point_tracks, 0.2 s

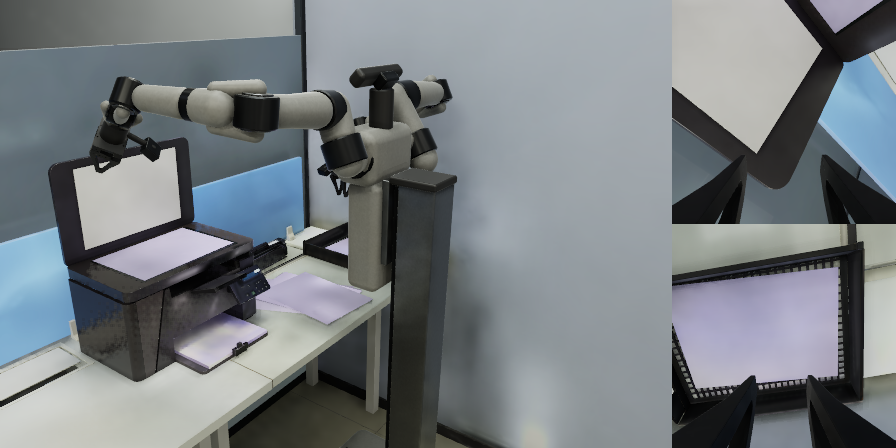R 23 -109 2022, -7 95 29, -68 -26 69, 31. L -549 -145 1356, -51 60 62, 5 74 -67, 46. Base. Camera 836, 0 -94 -34
0: (345.2, 159.2, 1.987)
1: (347.6, 194.6, 2.004)
2: (337.6, 191.4, 2.040)
10: (116.2, 126.2, 1.281)
11: (99.3, 171.7, 1.334)
12: (105.5, 152.9, 1.378)
base: (0.000, 0.000, 0.000)

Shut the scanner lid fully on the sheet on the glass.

0: (345.2, 159.2, 1.987)
1: (347.7, 194.7, 2.004)
2: (337.6, 191.4, 2.040)
10: (113.2, 121.6, 1.283)
11: (97.8, 167.4, 1.338)
12: (98.8, 145.9, 1.377)
